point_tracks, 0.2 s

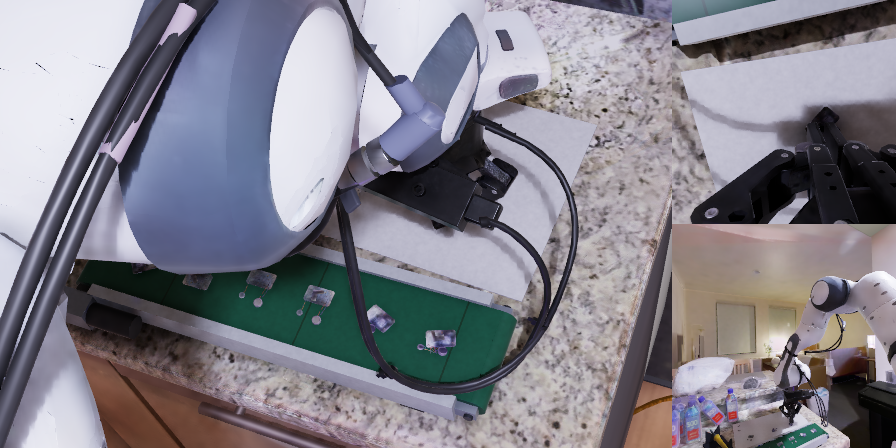R 102 -18 994, 16 52 84, -83 -40 40, 8. Camera 863, -16 -52 -84
0: (438.8, 124.8, 0.893)
1: (462.5, 210.0, 0.988)
2: (435.5, 198.0, 0.999)

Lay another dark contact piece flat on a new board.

0: (437.1, 125.4, 0.893)
1: (469.7, 214.3, 0.985)
2: (426.4, 194.7, 1.003)
